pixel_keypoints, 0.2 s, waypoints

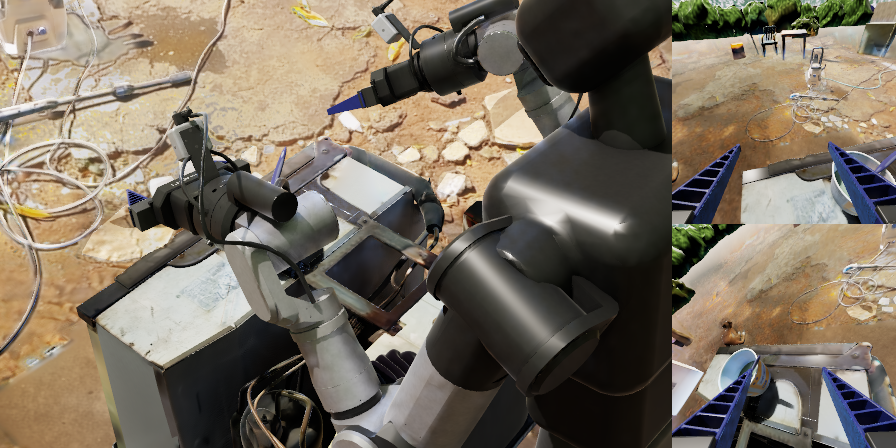R 12 -186 1519, -86 21 47, 42 -26 87, 82. L -230 -62 1303, -60 -33 73, 79 -40 47, 103. Camera 1063, 0 -75 -67

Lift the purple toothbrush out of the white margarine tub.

R558310505481356501501356494
